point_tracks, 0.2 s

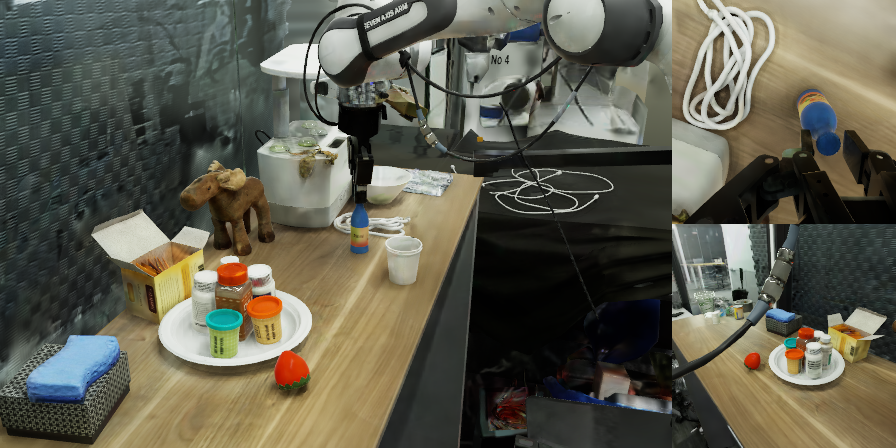R 41 -54 1269, 0 92 40, 13 39 -91, 25. Camera 569, 0 -92 -40
0: (360.1, 127.2, 1.221)
1: (357.4, 188.9, 1.289)
2: (361.3, 197.9, 1.249)

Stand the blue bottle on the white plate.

0: (359.8, 127.7, 1.222)
1: (357.7, 189.4, 1.290)
2: (361.3, 198.0, 1.251)
